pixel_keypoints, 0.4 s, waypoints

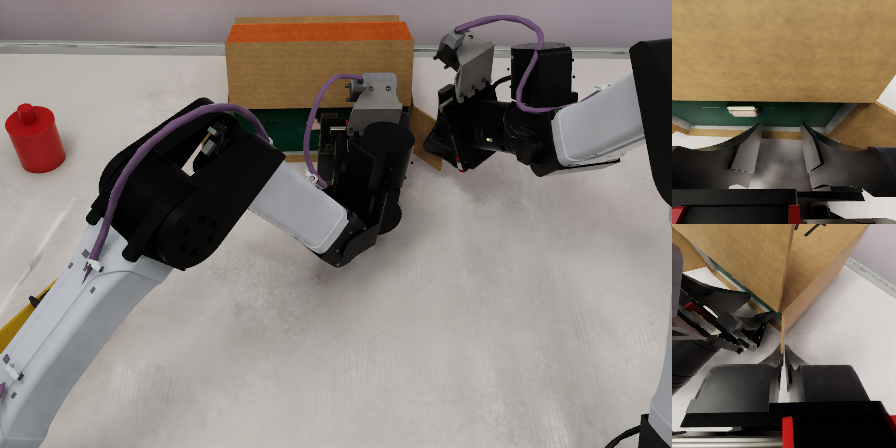R 124 -106 968, -64 -19 74, 70 -54 47, 3. L 26 -108 1010, -10 -66 75, 99 -3 10, 58. Camera 699, 1 -67 -74

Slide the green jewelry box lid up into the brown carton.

R663402497583388497593378495 L523446516544367516484366516
